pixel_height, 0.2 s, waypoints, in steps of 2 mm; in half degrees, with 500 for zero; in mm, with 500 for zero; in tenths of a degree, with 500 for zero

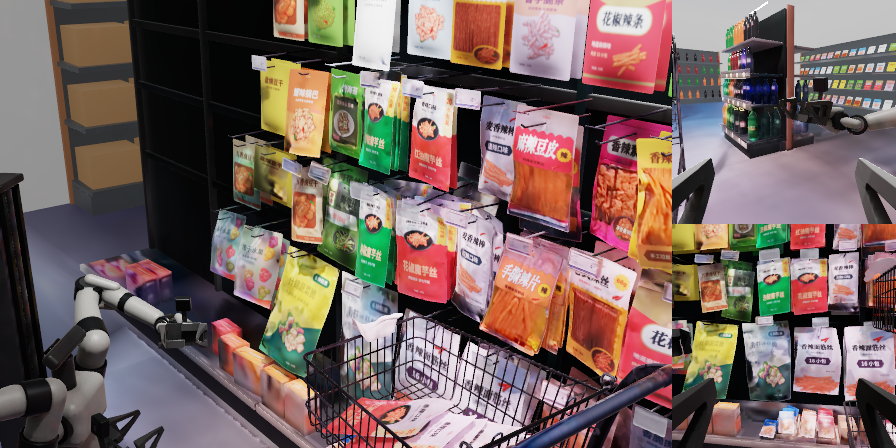R -428 1019 1476, 64 -34 69, 74 2 -67, 89. L -426 1014 1852, 7 -30 -95, -100 -1 -7, 89. Base. Camera 1768, 0 34 94, 100 0 0

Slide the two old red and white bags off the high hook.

R147417381498499499500 L179336385501501498499 B500500500
